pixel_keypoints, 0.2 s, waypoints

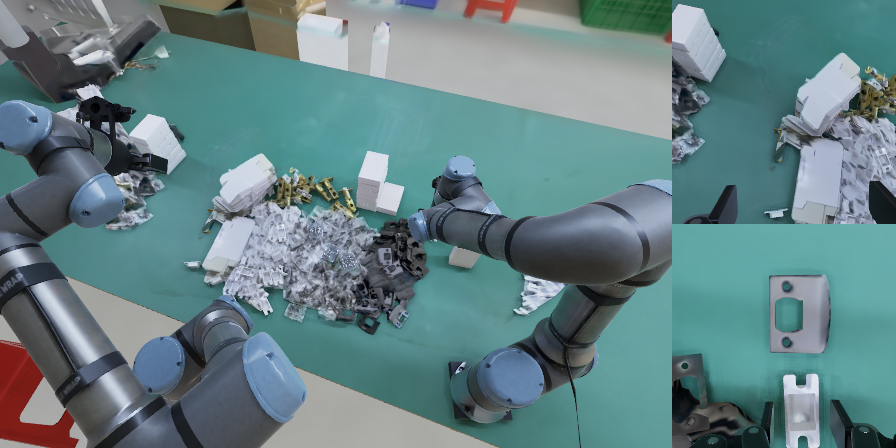R 325 21 1191, 2 53 85, 97 18 -13, 42. L -426 -123 813, 5 4 100, 100 4 -5, 88. Camera 1057, -2 -53 -85

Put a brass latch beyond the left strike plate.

R606465465589495468606499469
